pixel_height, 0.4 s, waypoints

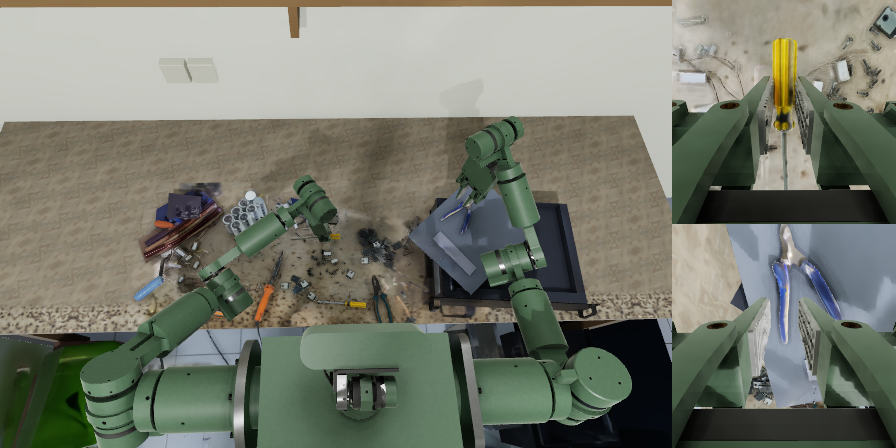R 403 1066 544, 0 100 0, 54 0 -84, 22. L -3 1209 479, 17 99 0, 5 -1 -100, 16. Camera 1283, 2 92 40, 100 -2 0

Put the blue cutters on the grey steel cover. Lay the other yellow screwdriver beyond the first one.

R464199217500500500502 L350277065500509500484
